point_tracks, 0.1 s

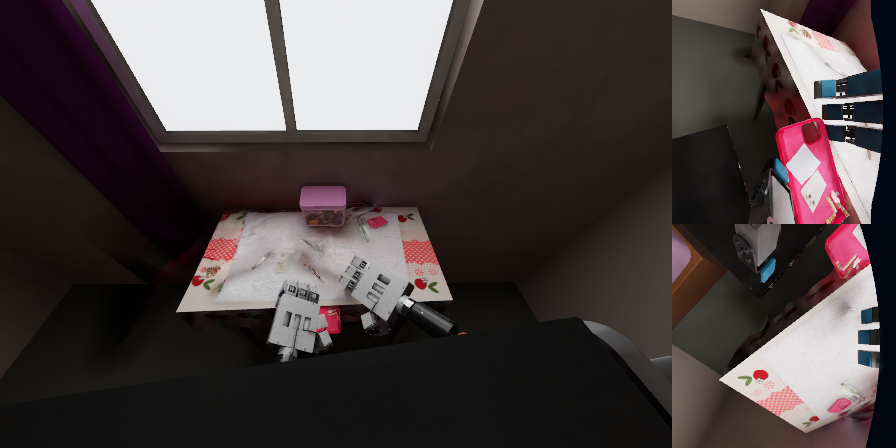R 116 238 650, 45 53 72, 24 70 -67, 141, tips -103 -34 149, -165 -202 125, -133 -217 126, -104 -235 124. L -102 287 667, -38 54 75, -34 -84 43, 63, tips -101 51 143, -115 141 143, -85 152 141, -46 146 129. Base. Head -8 49. Camera 707, 0 -66 -75
0: (361.0, 294.6, 0.564)
1: (367.3, 282.9, 0.704)
2: (387.8, 336.9, 0.596)
3: (-0.103, -0.034, 0.149)
4: (-0.165, -0.202, 0.125)
5: (-0.133, -0.217, 0.126)
6: (-0.104, -0.235, 0.124)
10: (313.5, 312.1, 0.576)
11: (297.1, 308.0, 0.685)
12: (304.9, 337.1, 0.649)
13: (-0.101, 0.051, 0.143)
14: (-0.115, 0.141, 0.143)
15: (-0.085, 0.152, 0.141)
16: (-0.046, 0.146, 0.129)
base: (0.000, 0.000, 0.000)
head: (-0.144, 0.849)

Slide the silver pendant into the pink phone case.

0: (360.6, 294.7, 0.564)
1: (367.1, 283.0, 0.704)
2: (387.1, 337.3, 0.596)
4: (-0.166, -0.203, 0.125)
10: (313.5, 312.1, 0.576)
11: (297.3, 308.5, 0.684)
12: (304.7, 336.6, 0.650)
14: (-0.116, 0.142, 0.143)
head: (-0.143, 0.849)
